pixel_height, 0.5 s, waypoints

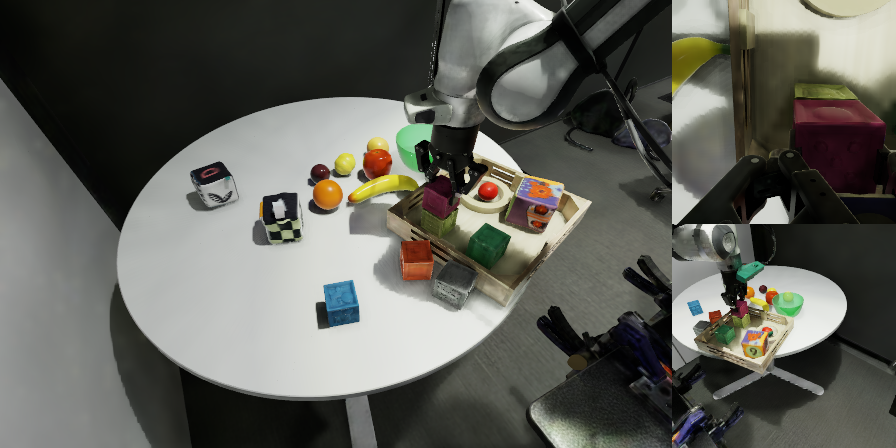R 175 458 516, 0 100 -1, 67 0 -74, 48. Camera 554, -6 71 70, 100 8 0

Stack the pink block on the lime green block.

R443195093501501500523
